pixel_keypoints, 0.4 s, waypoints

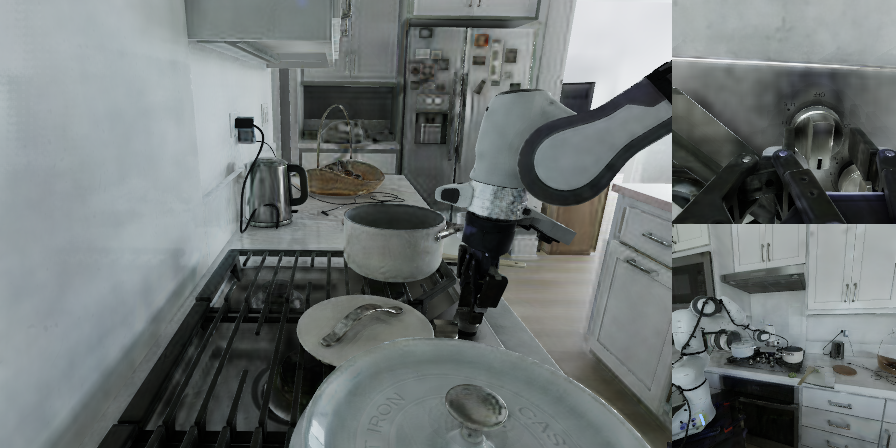R 222 142 678, -9 95 31, 4 31 -95, 41. Camera 391, 1 -95 -31

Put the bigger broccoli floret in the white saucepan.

R654472478632568479648592478
